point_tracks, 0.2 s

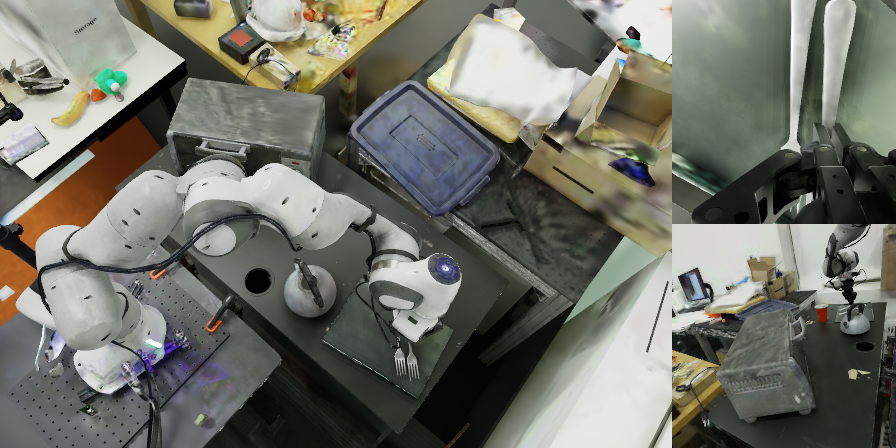R 183 282 1272, -8 57 82, 99 -1 11, 8. Camera 1299, 0 -45 -89
0: (420.1, 317.2, 1.174)
1: (404.2, 337.8, 1.271)
2: (415.0, 337.4, 1.274)

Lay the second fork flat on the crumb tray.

0: (421.0, 319.9, 1.188)
1: (407.2, 340.5, 1.284)
2: (415.0, 340.3, 1.286)
